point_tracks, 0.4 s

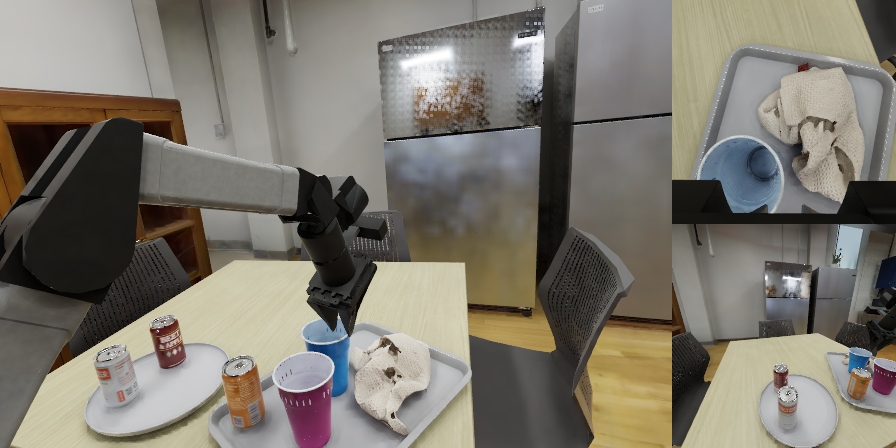R 8 169 581, 29 72 63, 84 13 -53, 29. Camera 453, -11 -97 -23
0: (317.5, 282.0, 0.506)
1: (328.4, 323.2, 0.594)
2: (353.7, 331.9, 0.568)

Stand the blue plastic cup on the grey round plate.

0: (324.3, 294.9, 0.525)
1: (334.0, 333.0, 0.613)
2: (358.6, 341.7, 0.587)
